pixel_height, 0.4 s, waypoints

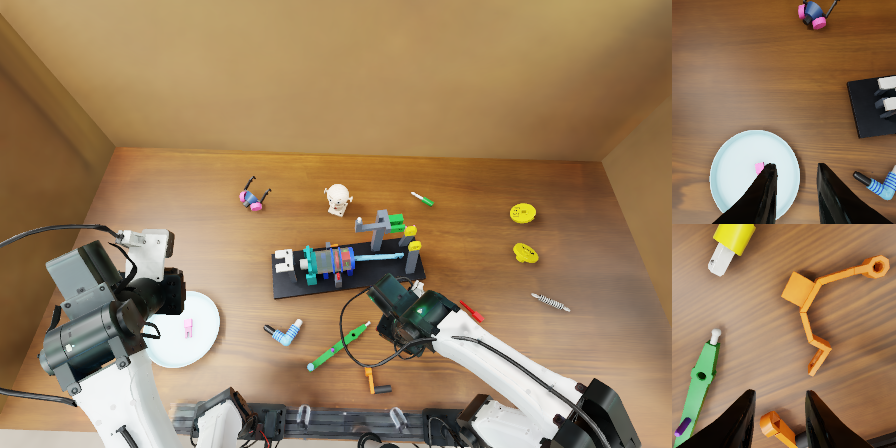R 137 801 163, -3 99 10, 84 8 -53, 29. L -292 583 219, -4 77 63, 100 5 0, 24. Camera 895, 0 87 49, 100 0 0

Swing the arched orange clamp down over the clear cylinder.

R404349089488541499501 L171276312500500500501
